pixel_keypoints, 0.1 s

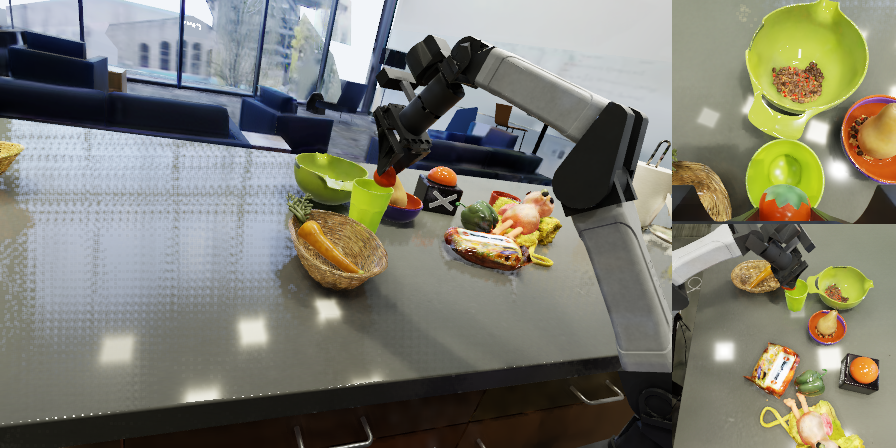R 106 -106 754, -54 45 71, 76 -10 64, 41. Camera 344, 21 -89 -40

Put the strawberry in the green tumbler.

R599357492546413500565412493
